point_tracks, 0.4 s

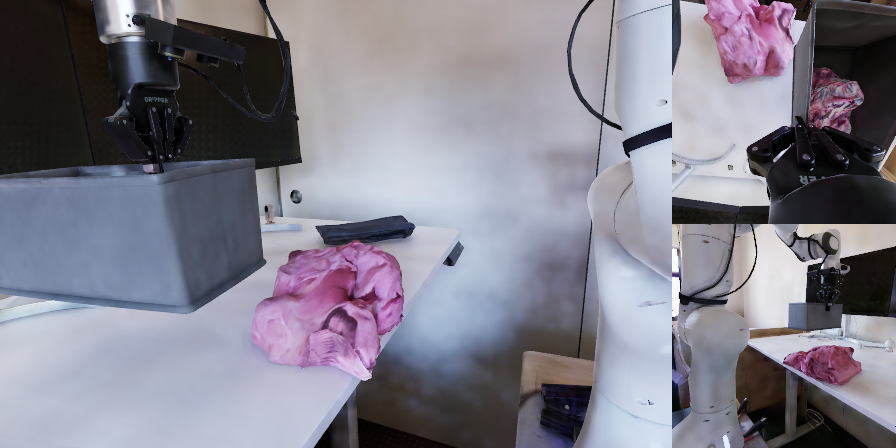R -227 -54 522, 5 97 22, -34 22 -91, 4. Camera 291, -4 -97 -23
0: (147.2, 85.3, 0.495)
1: (168.2, 181.0, 0.532)
2: (154.6, 183.4, 0.511)

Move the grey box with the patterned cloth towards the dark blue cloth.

0: (190.7, 89.0, 0.552)
1: (207.5, 175.4, 0.586)
2: (194.8, 176.9, 0.572)
